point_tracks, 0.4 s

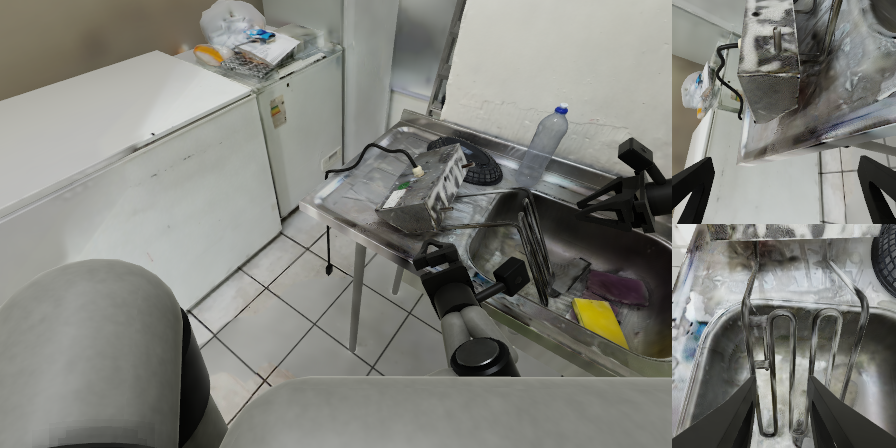R 458 -26 612, -64 16 75, 54 -60 59, 32. L 179 70 579, 3 -46 89, 46 79 40, 89. Base. Camera 573, 0 -69 -73
0: (675.6, 195.5, 0.523)
1: (582.5, 218.5, 0.597)
2: (585.3, 202.1, 0.628)
10: (459.5, 311.6, 0.472)
11: (448.8, 286.4, 0.600)
12: (427.5, 239.7, 0.557)
base: (0.000, 0.000, 0.000)

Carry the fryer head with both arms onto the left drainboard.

0: (675.6, 195.5, 0.523)
1: (582.5, 218.5, 0.597)
2: (585.3, 202.2, 0.628)
base: (0.018, -0.008, 0.010)
